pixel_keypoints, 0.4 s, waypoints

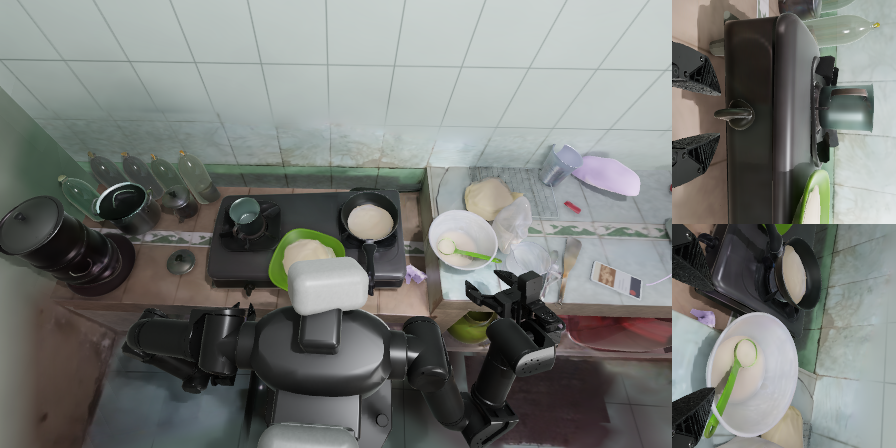R 426 152 1063, -28 -41 87, 94 -29 17, 92. L -335 298 1301, 6 -72 69, 100 5 -4, 38. Camera 1395, 0 -48 -88

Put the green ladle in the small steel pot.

R669612503627582503657568501 L401668501418623501400621501
